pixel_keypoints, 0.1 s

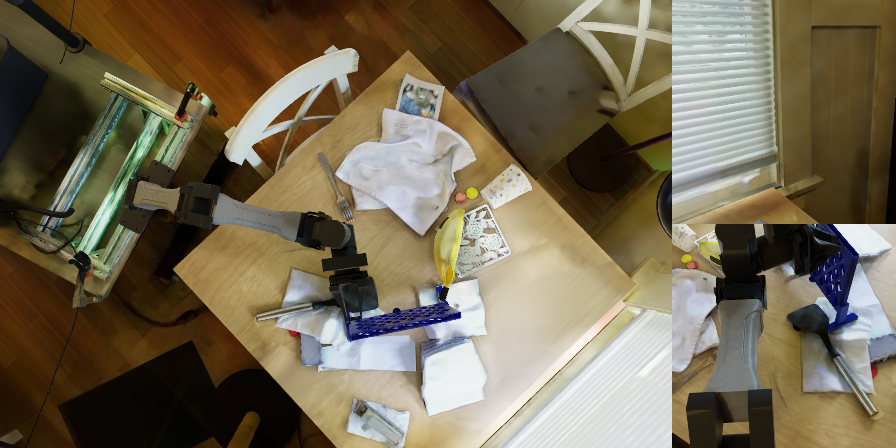R 39 201 1166, 14 98 -14, -99 15 3, 28. Camera 1462, 0 -5 -100

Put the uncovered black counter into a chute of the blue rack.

R511567494531643499513649497
